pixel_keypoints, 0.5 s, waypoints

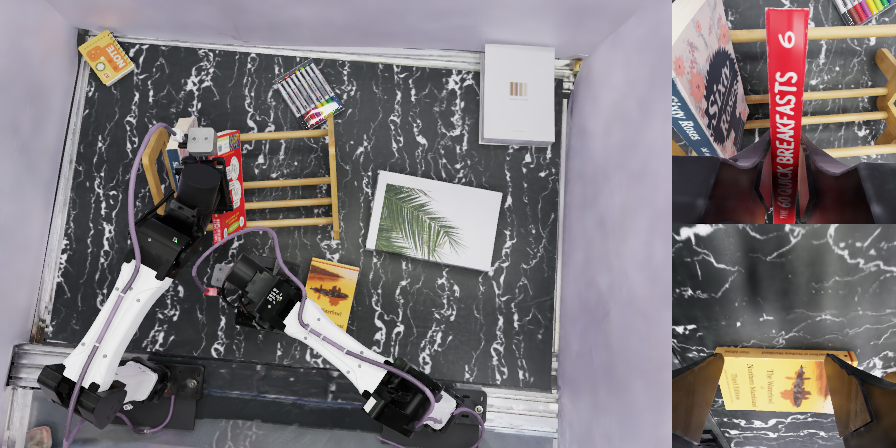R -117 149 1145, -27 8 96, 21 -97 14, 87. L -215 -79 1026, 8 -61 79, 100 1 -9, 17. Camera 1231, 0 -13 -99

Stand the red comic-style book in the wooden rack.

R455612500438647500449567500 L366485502380420496369421493
